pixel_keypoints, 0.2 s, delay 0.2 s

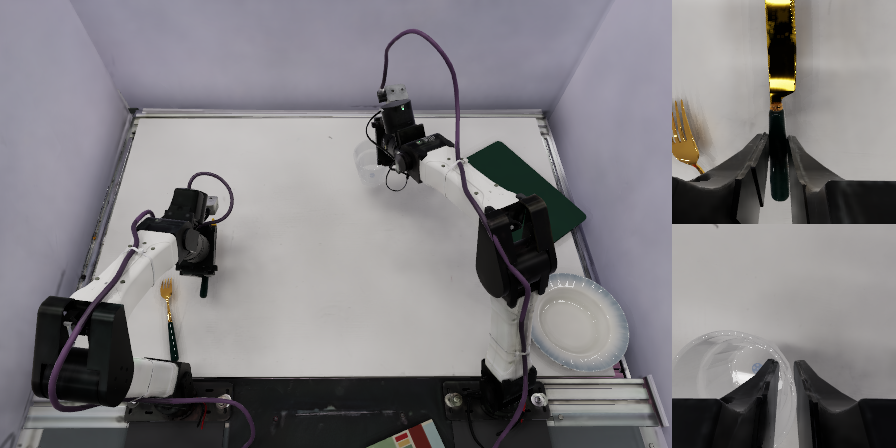R 114 -165 1044, -12 -34 93, 99 -14 8, 10. L -279 98 987, -4 17 98, 100 0 4, 13. Camera 953, 0 -51 -86

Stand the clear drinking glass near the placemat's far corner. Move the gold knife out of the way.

R574384533554374531563372530 L360570526380575523371575524
